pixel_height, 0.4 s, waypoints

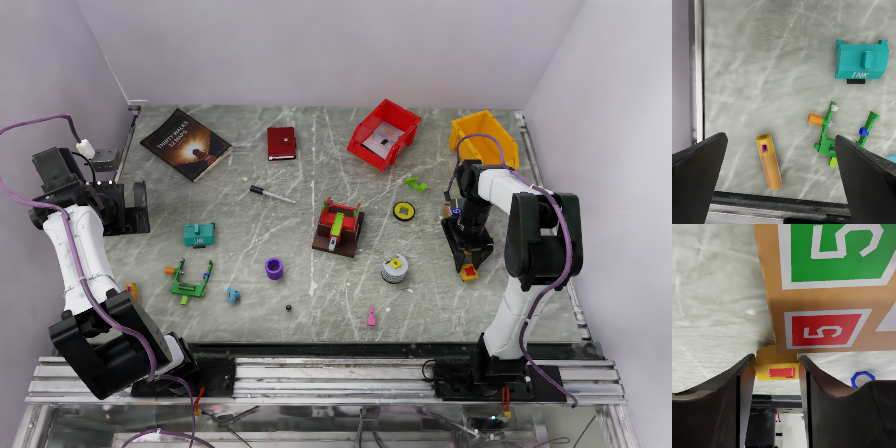R 335 933 461, 4 99 -15, 99 -1 16, 37. L -405 784 463, -6 82 56, 99 0 11, 90. Camera 953, 3 85 52, 100 -3 0

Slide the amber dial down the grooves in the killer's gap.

R469249071507499501463 L123226169500500500501
